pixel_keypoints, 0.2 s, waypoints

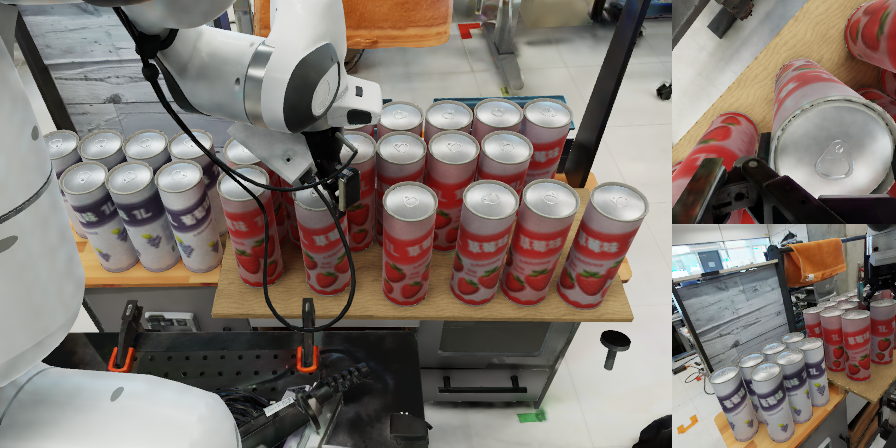R -23 -33 909, 3 67 74, -68 -53 50, 79. Camera 908, -4 -66 -75

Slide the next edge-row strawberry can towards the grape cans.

R469373512494485513456442508
